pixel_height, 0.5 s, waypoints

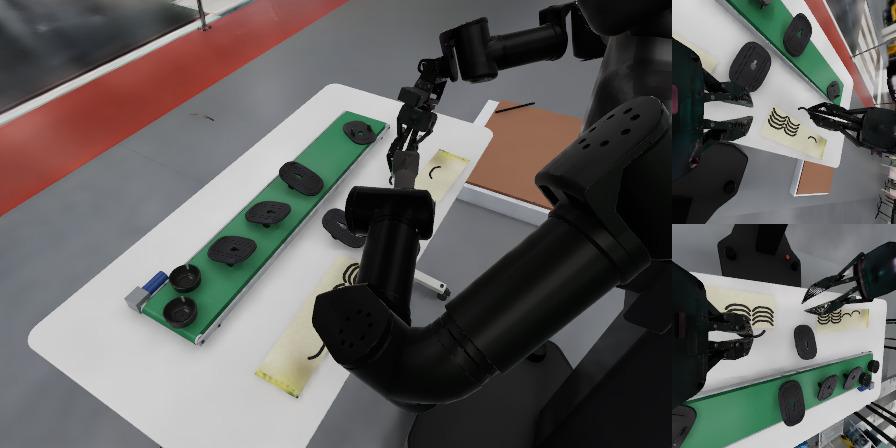R 149 714 883, -33 88 -35, -82 -9 56, 4. L 131 732 713, 6 75 66, 99 2 -11, 19. Camera 799, 0 72 70, 100 0 0

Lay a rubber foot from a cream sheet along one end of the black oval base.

R361189088506500510496 L350286062491518502501
